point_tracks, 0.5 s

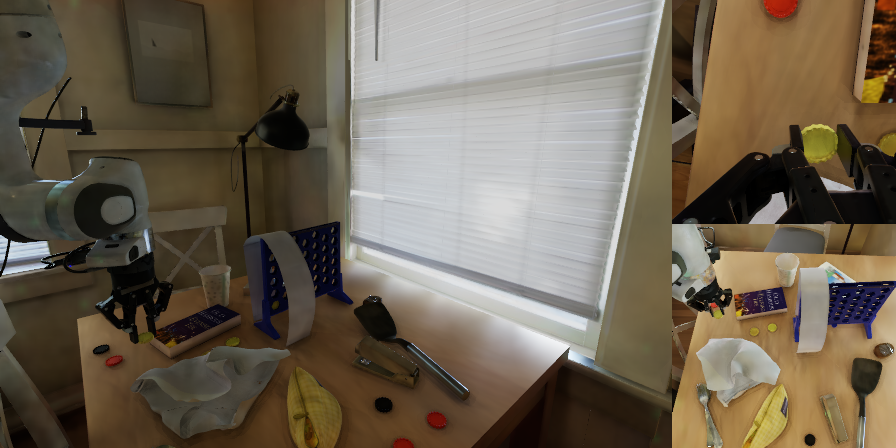R -390 219 679, 0 97 23, 59 -19 79, 31. Camera 461, -1 -97 -23
0: (134.2, 276.9, 0.651)
1: (129.4, 338.2, 0.659)
2: (155.4, 327.0, 0.699)

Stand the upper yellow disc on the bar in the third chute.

0: (223.1, 250.7, 0.613)
1: (214.8, 300.6, 0.665)
2: (223.8, 296.5, 0.680)
